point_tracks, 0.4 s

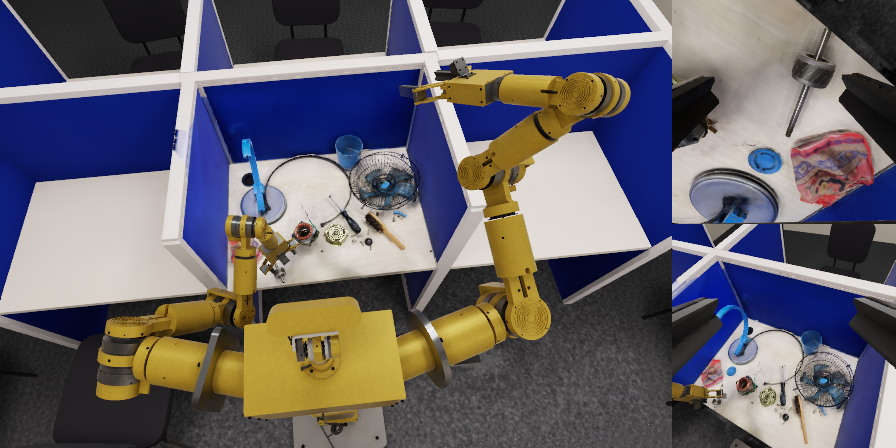R 188 -325 906, -50 -33 80, 83 -45 34, 91. L -194 142 1459, 5 35 94, -73 66 -21, 90. Camera 1444, -2 -46 -89
0: (456.4, 85.5, 0.811)
1: (398.8, 90.7, 0.888)
2: (435.3, 75.0, 0.925)
10: (277.7, 253.1, 1.347)
11: (272.5, 272.2, 1.448)
12: (294.8, 252.3, 1.471)

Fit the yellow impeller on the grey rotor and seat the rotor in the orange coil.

10: (270.4, 251.7, 1.351)
11: (263.6, 268.5, 1.455)
12: (289.6, 253.2, 1.472)
